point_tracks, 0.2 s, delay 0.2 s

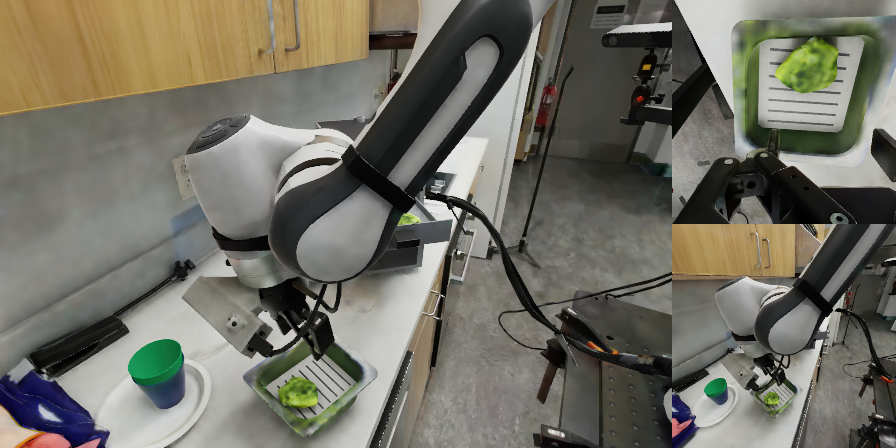R -51 181 538, 19 78 59, -72 -30 62, 72. Camera 545, -3 -88 -47
0: (281.3, 288.7, 0.467)
1: (323.9, 357.3, 0.509)
2: (284.2, 326.6, 0.567)

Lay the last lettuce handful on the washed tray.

0: (271.7, 309.0, 0.462)
1: (311.7, 380.9, 0.500)
2: (275.3, 345.1, 0.560)
